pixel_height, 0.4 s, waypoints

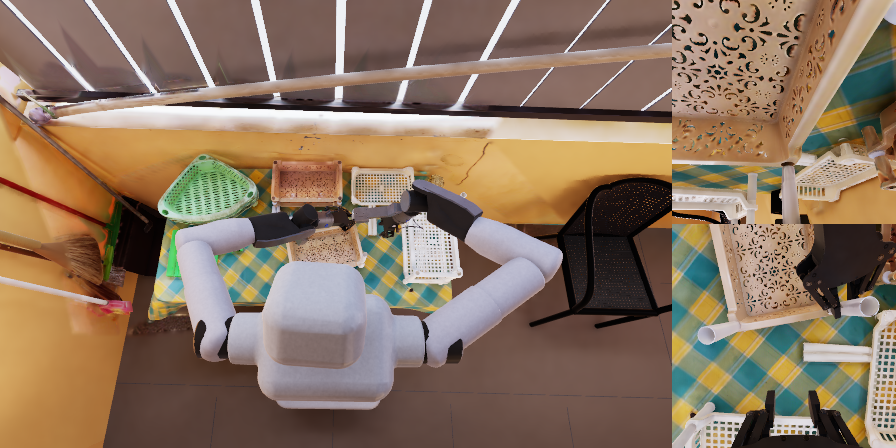R 174 1120 348, -21 98 -1, -2 0 100, 31. L 76 1189 409, 65 71 29, -40 0 92, 16. Camera 1309, 1 95 31, 100 -1 0

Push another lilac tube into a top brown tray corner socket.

R382229188500500500501 L352220107500500500484
